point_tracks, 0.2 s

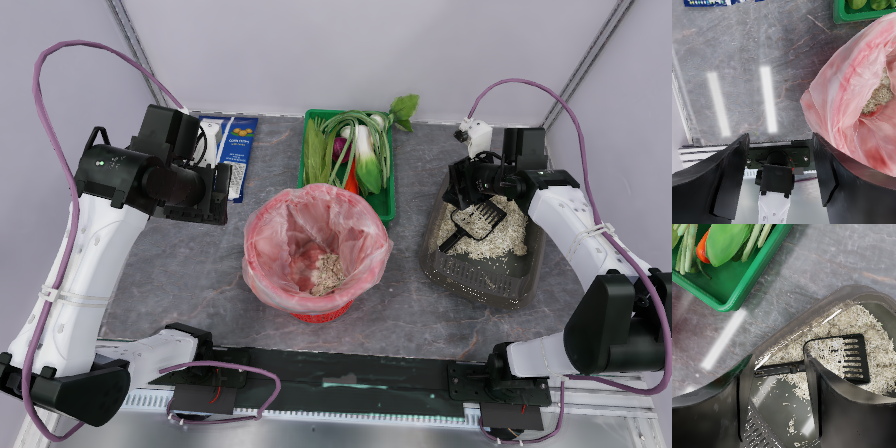R 259 -74 839, -43 -18 88, 84 -44 32, 49. L -227 -18 677, 4 1 100, 99 12 -4, 62. Camera 848, 2 -52 -85
0: (500.2, 196.5, 0.733)
1: (443.7, 196.5, 0.828)
2: (467.2, 183.4, 0.850)
10: (174.2, 210.7, 0.557)
11: (229.0, 216.5, 0.675)
12: (182.9, 210.9, 0.679)

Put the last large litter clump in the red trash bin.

0: (519.2, 188.4, 0.778)
1: (464.3, 176.1, 0.866)
2: (488.6, 163.3, 0.881)
10: (174.2, 210.8, 0.557)
11: (228.9, 216.7, 0.675)
12: (182.8, 211.0, 0.679)
